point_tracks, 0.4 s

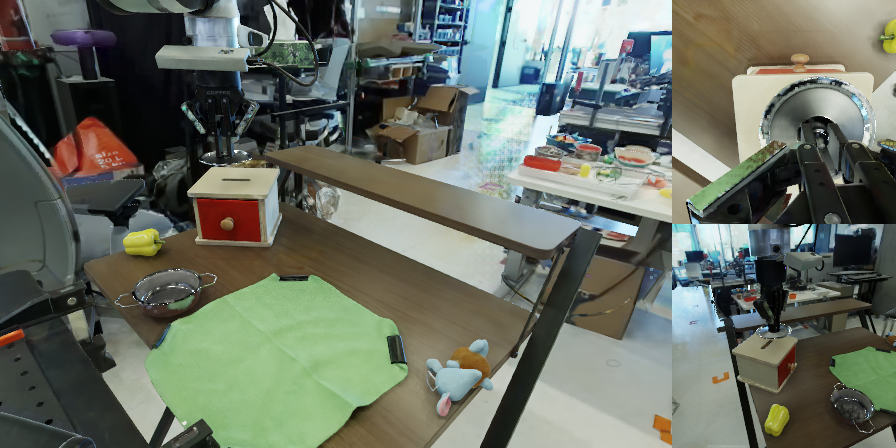R -204 -138 768, -2 91 42, -100 -3 3, 17. Camera 387, 2 -91 -42
0: (218.3, 80.7, 0.717)
1: (235.1, 149.5, 0.768)
2: (214.9, 148.9, 0.769)

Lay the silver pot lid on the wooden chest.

0: (231.6, 104.4, 0.772)
1: (241.6, 167.1, 0.822)
2: (231.5, 166.8, 0.823)
